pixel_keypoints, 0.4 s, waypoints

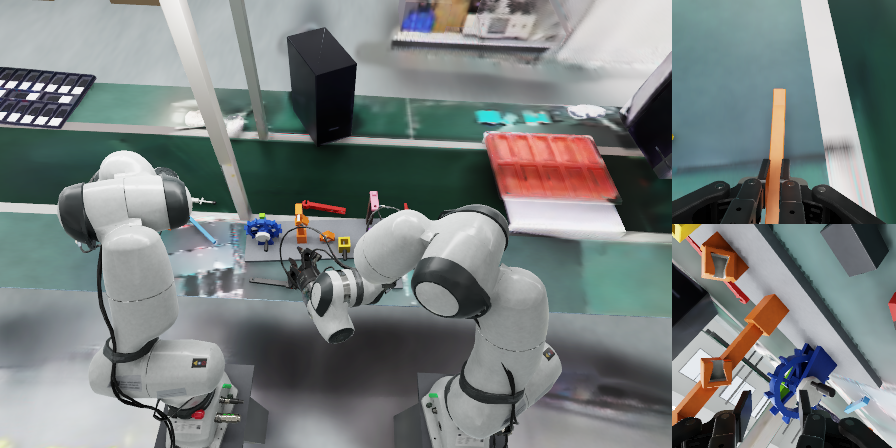R -127 100 1177, -40 -50 77, -61 77 19, 43. L -663 0 1317, -52 38 77, 16 -83 53, 12. Camera 1185, 2 -53 -85

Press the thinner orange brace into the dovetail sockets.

R473581500467533499454560501 L328457420323478424321485428
